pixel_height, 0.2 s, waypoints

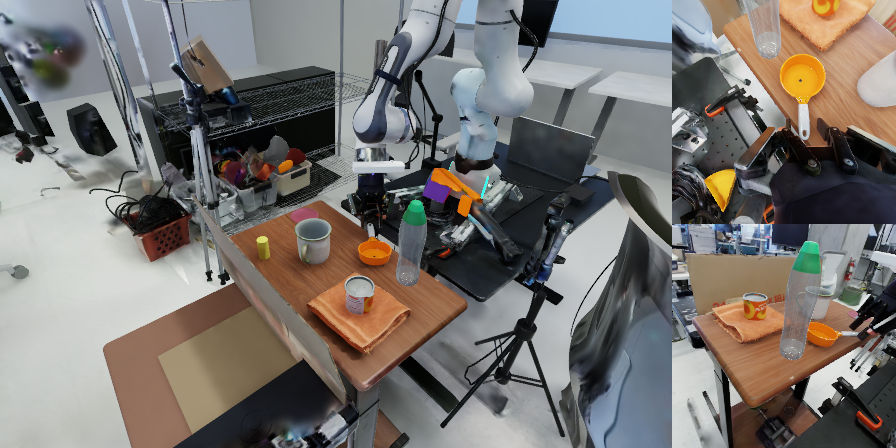R 103 602 837, 2 86 -51, -100 0 -5, 50. Camera 642, 0 58 81, 100 0 0

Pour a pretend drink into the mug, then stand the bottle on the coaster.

R378212098482492496539
